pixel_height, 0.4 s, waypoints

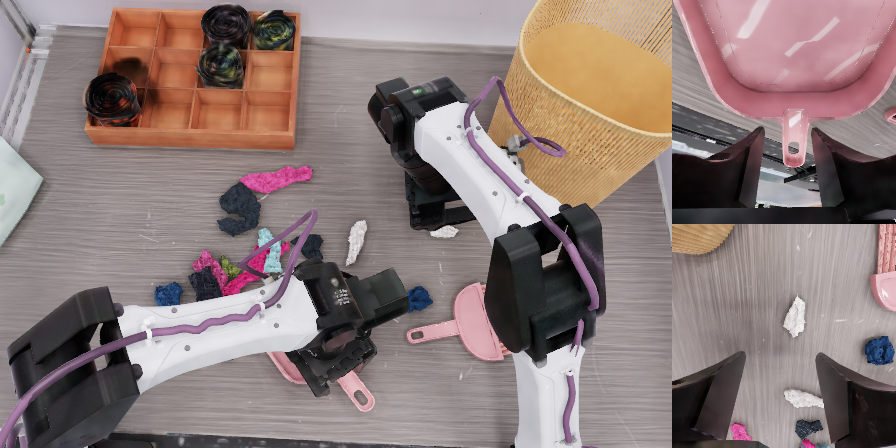R 162 785 381, 48 88 5, 0 6 -100, 74. L 16 819 132, -2 100 -1, 81 2 59, 48. Camera 863, 1 92 40, 100 -2 0

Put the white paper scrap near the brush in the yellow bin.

R438213066493501497501 L338373044500500500501
